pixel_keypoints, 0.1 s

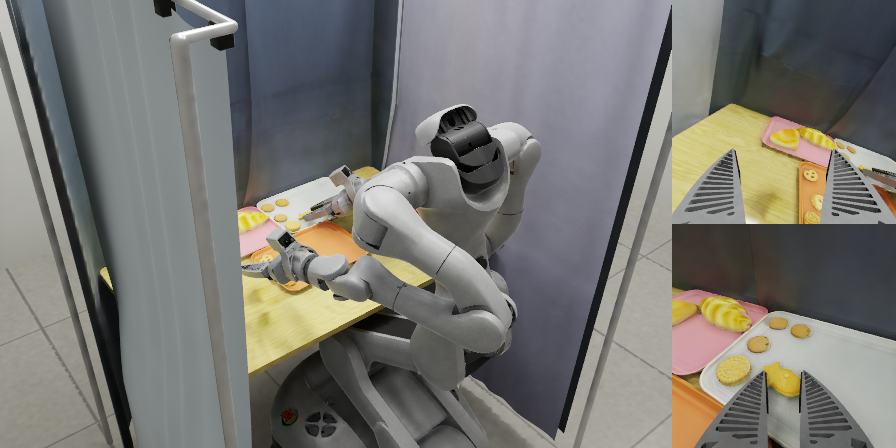R -77 -34 2198, -75 28 60, 41 -51 75, 44. L -196 71 1758, -61 -12 79, 65 -65 40, 119. Camera 1235, 0 -83 -56

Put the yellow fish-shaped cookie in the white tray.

R504467500470493498481474502 L448554500440516499404568501
